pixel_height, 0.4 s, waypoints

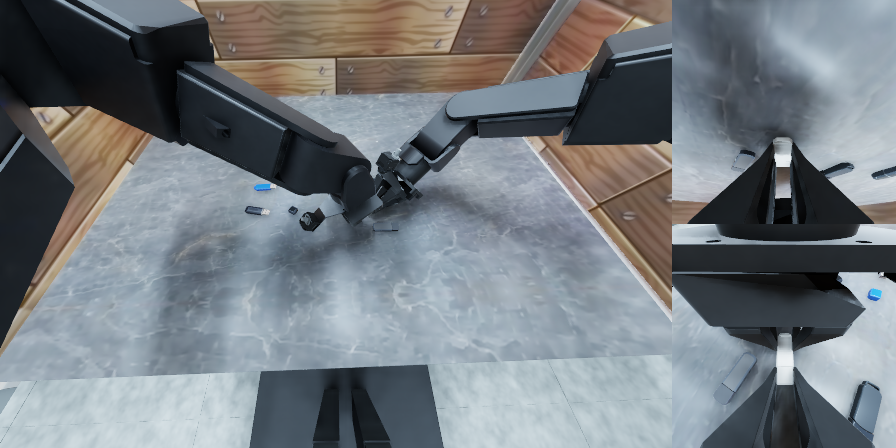R 82 353 246, -64 67 -38, -51 1 86, 18. L 46 353 225, 22 97 13, -51 1 86, 18. Base. Camera 367, -1 87 49, 100 1 0

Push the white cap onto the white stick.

R372207017501501501482 L358213019500500501482 B500500500
